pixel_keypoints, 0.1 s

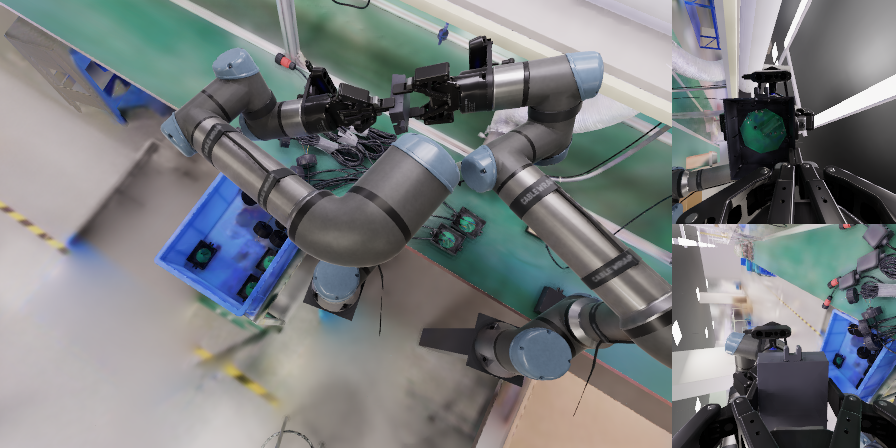R 126 -244 668, -92 0 39, 37 33 87, 74. L 100 -226 632, 92 -1 -39, -37 -32 -87, 3. Camera 1239, 0 -30 -96

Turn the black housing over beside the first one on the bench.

R626305500560306527565331475 L495335500551317504554327496
